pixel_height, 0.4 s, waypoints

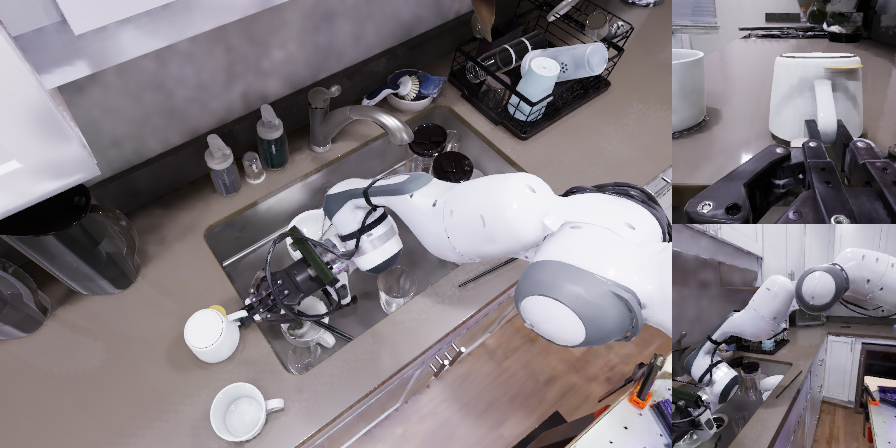R -175 813 302, -82 5 -57, -57 0 82, 14. Camera 841, 0 85 53, 100 0 0

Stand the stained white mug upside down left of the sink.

R245314024500501500486
